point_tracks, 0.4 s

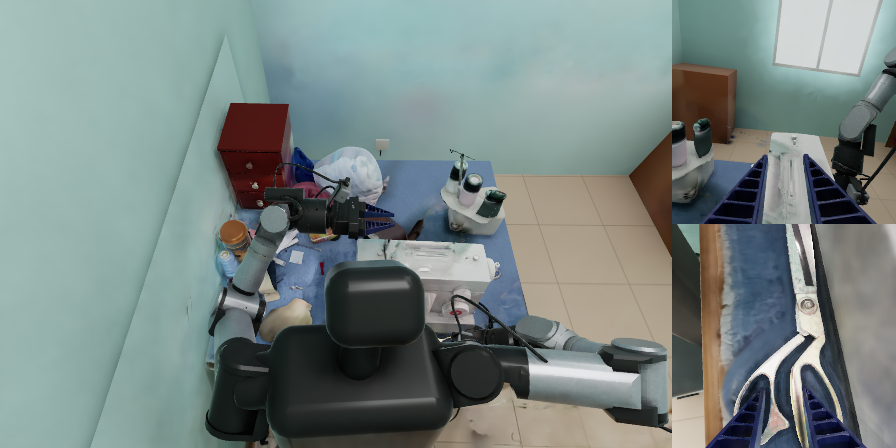R 343 377 1145, -60 32 73, 14 -86 49, 31. L 136 -12 948, 100 1 -8, -6 73 -68, 31. Camera 1179, -1 -55 -83
0: (486.1, 346.4, 1.057)
1: (450.7, 358.9, 1.132)
2: (450.6, 341.3, 1.158)
10: (342.4, 219.1, 0.957)
11: (391.2, 226.9, 0.930)
12: (390.4, 212.0, 0.965)

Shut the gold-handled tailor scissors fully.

0: (486.7, 345.7, 1.058)
1: (451.5, 355.2, 1.137)
2: (451.0, 348.3, 1.148)
10: (342.4, 219.1, 0.957)
11: (391.2, 227.2, 0.930)
12: (390.4, 211.9, 0.965)
